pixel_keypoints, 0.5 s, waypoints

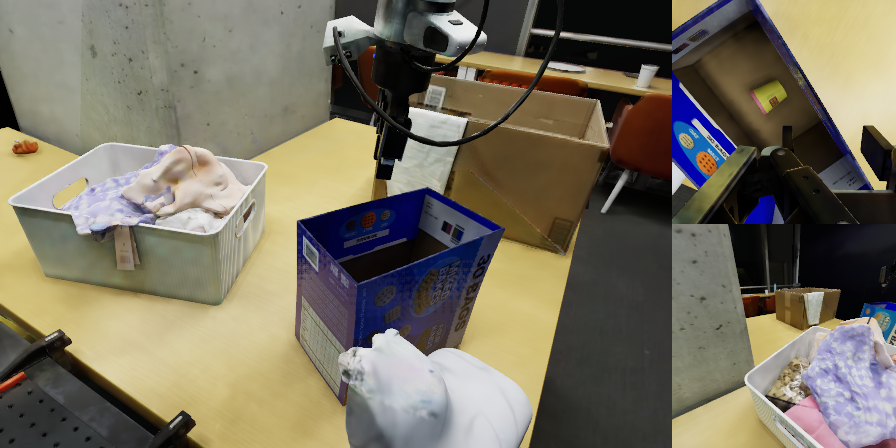R 67 -88 635, -12 81 58, 2 -58 81, 53. Camera 558, 5 -85 -53

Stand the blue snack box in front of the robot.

R561270525564409523538385503
